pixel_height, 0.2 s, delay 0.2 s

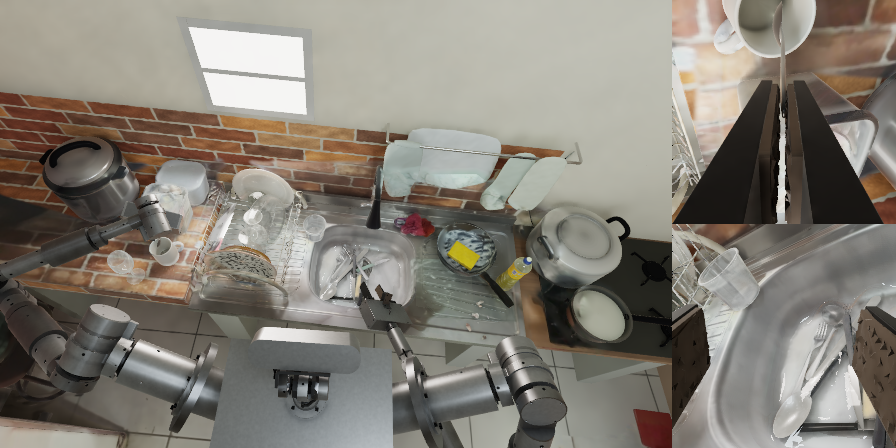R 147 1191 466, -29 35 89, 84 53 7, 56. L -529 1042 601, -31 91 28, -94 -35 7, 2. Camera 1328, 2 86 51, 100 -3 0

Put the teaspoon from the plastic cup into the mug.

R371288137500500500501 L164239198499499500498
